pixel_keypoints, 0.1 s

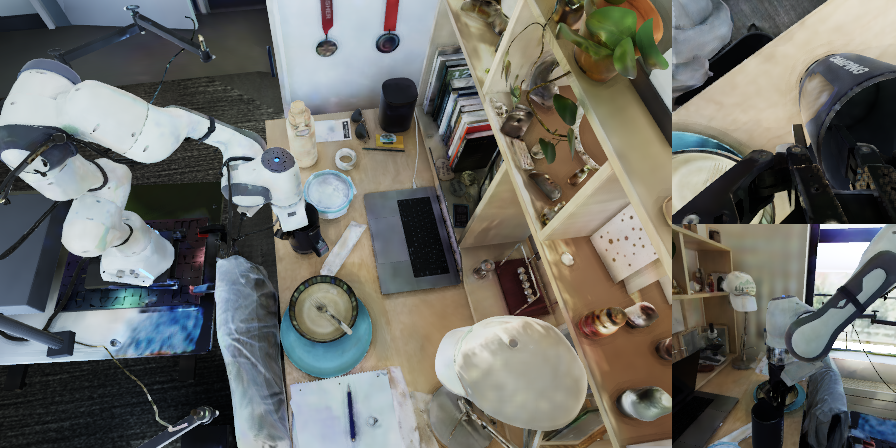R -121 21 1230, 1 46 89, 45 -79 41, 26. Camera 1273, 0 -46 -89

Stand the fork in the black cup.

R457479496457522496466498498
